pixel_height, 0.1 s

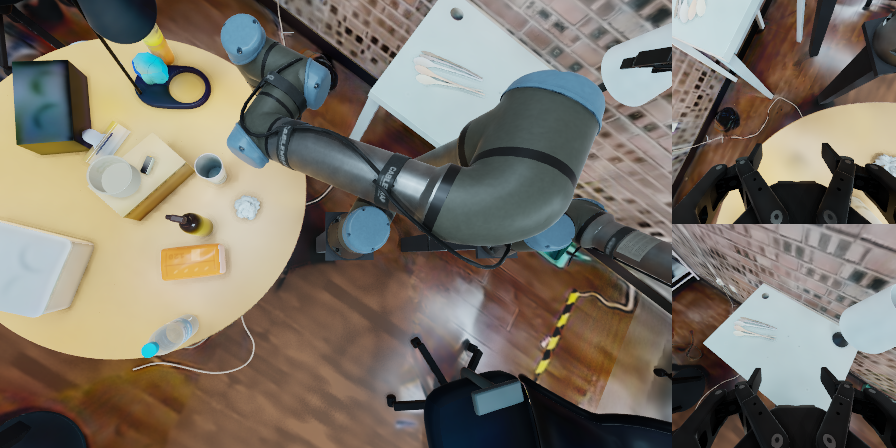R 794 457 443, 0 88 48, 100 0 1, 88. L -19 735 395, 25 97 7, -13 10 -99, 87. Camera 880, 16 98 12, 99 -16 0

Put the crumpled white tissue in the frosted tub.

L273138138498497508501
